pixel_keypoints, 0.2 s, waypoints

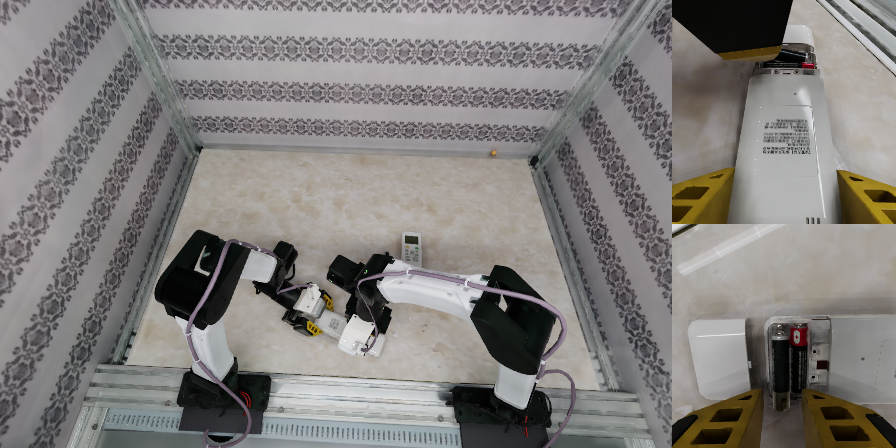R 68 248 834, -5 66 75, -90 -35 25, 21. L -30 238 868, 77 59 25, -43 76 -48, 53. Camera 872, -1 -53 -85

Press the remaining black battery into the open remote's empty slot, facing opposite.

R539602510539655493520642495 L449601502481656510492625502
